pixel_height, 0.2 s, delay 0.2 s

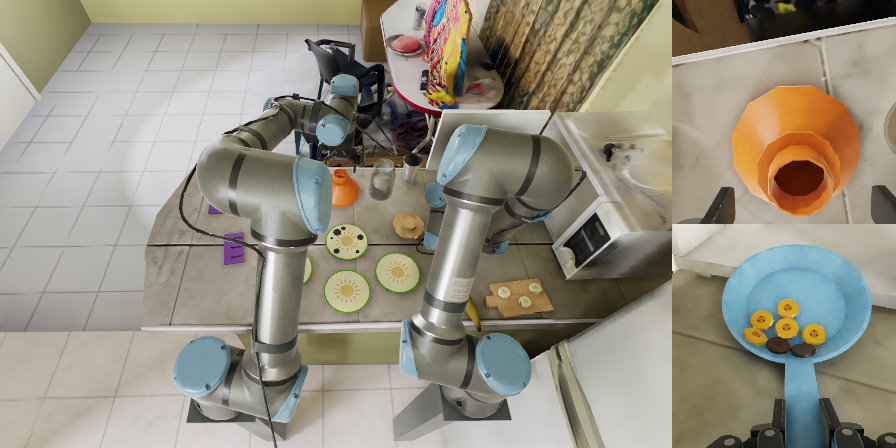R 534 971 720, 79 57 20, 30 -8 -95, 25. L 27 883 832, 0 100 0, 99 0 -15, 87. Camera 997, 1 82 57, 100 -1 0

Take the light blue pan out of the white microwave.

R496210055499495511475 L341169114500500500500
